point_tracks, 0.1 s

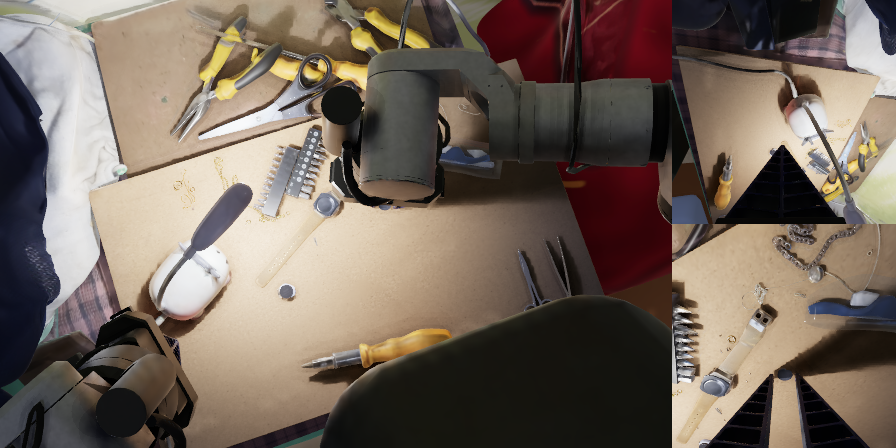R 58 -27 1036, 0 15 99, 100 7 -1, 24. L -171 127 903, 0 -10 100, -48 -87 -8, 0. Camera 1033, 0 -15 -99
0: (391.7, 181.3, 0.918)
1: (366.5, 200.2, 1.036)
2: (403.6, 202.8, 1.036)
10: (145.7, 377.7, 0.783)
11: (166.1, 338.0, 0.902)
12: (175.6, 354.6, 0.904)

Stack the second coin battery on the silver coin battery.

0: (391.7, 182.5, 0.919)
1: (367.3, 201.2, 1.038)
2: (403.7, 203.6, 1.038)
10: (145.7, 377.9, 0.784)
11: (166.1, 338.1, 0.902)
12: (175.6, 354.7, 0.904)
